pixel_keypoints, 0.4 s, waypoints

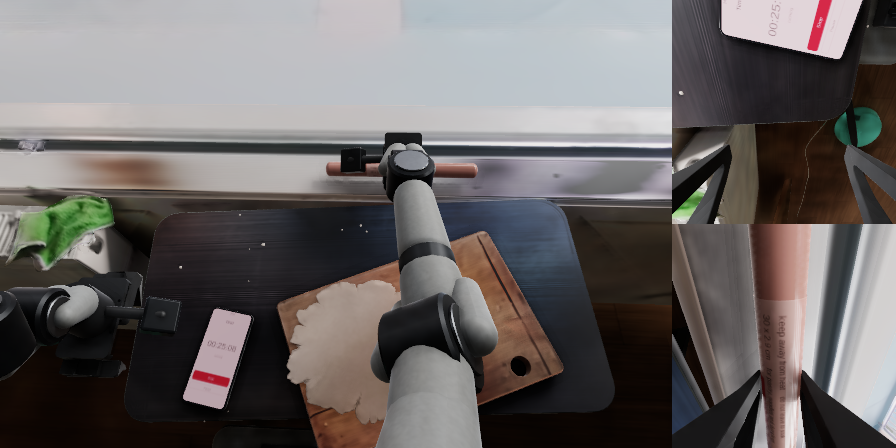R 125 -107 856, 8 4 100, 3 -100 3, 28. L -301 158 626, 4 47 88, -3 88 -47, 89. Camera 750, -5 -45 -89

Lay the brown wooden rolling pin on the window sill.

R565409512561439511561411511
